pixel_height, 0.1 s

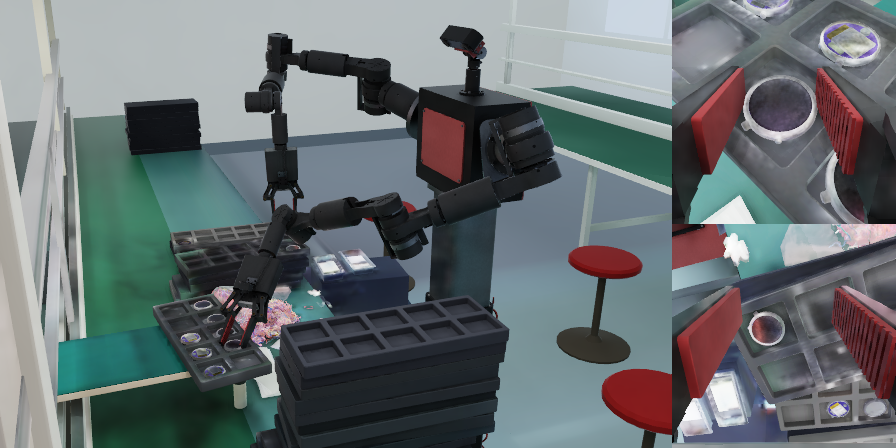R -157 723 2036, 3 100 1, -99 3 -11, 55. L -234 804 1424, -27 58 -77, -94 1 33, 44. Camera 970, 0 34 94, 100 0 0

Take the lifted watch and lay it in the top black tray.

R285218247500500500501 L233337176500500500495
